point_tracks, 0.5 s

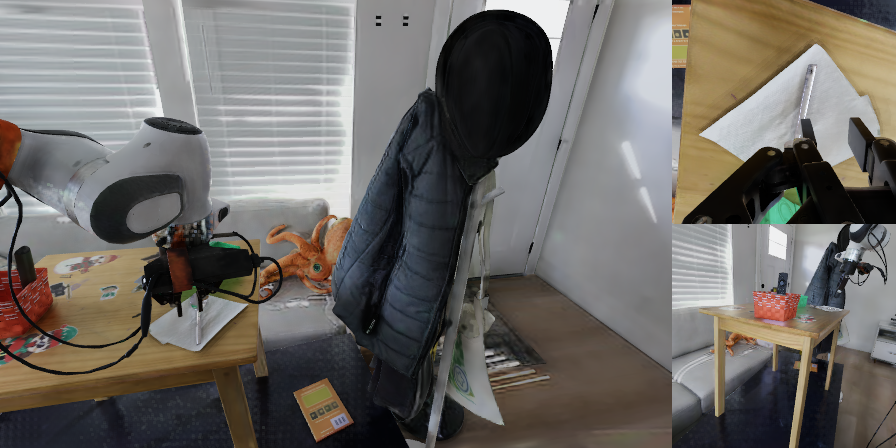R -272 154 607, -19 82 54, -86 13 -50, 30. Camera 463, 1 -92 -39
0: (186.1, 257.2, 0.543)
1: (204.1, 303.1, 0.620)
2: (174.9, 310.0, 0.595)

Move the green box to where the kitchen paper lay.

0: (183.5, 228.8, 0.617)
1: (200.8, 275.0, 0.689)
2: (176.3, 284.2, 0.655)
